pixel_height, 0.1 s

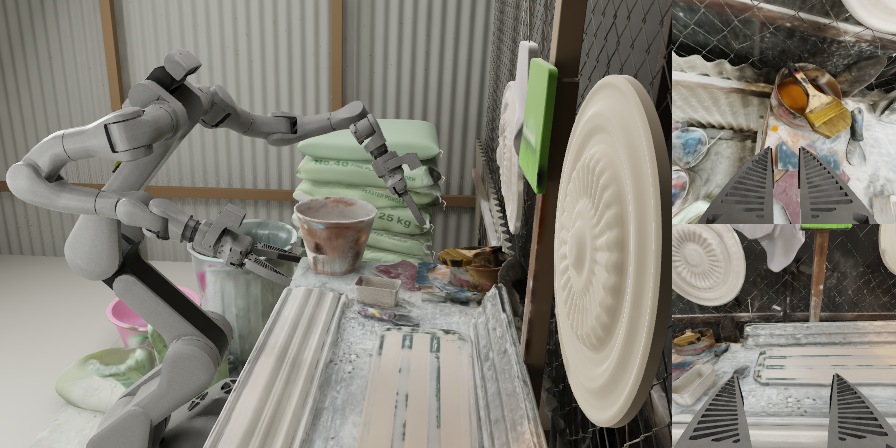R -105 648 1462, 93 35 -11, -12 1 -99, 118. L 267 710 1975, 51 82 -24, -11 -21 -97, 34. Camera 865, 0 34 94, 100 0 0

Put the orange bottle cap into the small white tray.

L424224146502500502495
